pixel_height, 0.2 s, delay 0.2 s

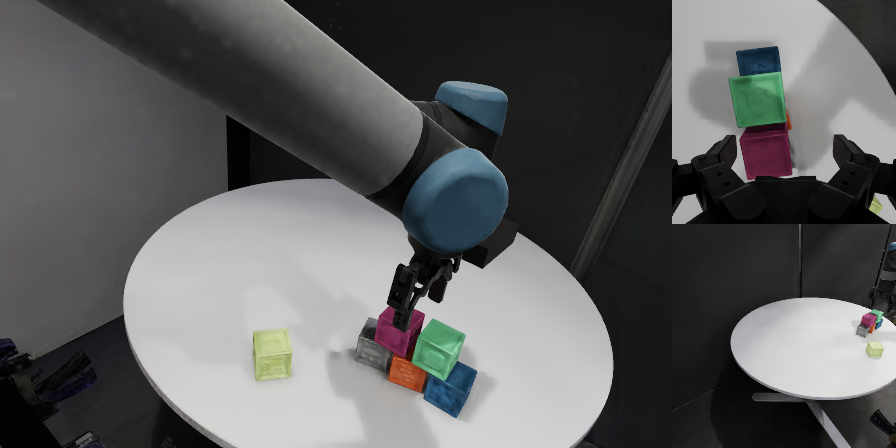R 155 365 453, 0 100 0, -67 0 -74, 85. Camera 515, 5 47 88, 99 -10 0

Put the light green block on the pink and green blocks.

R338297153500537499501
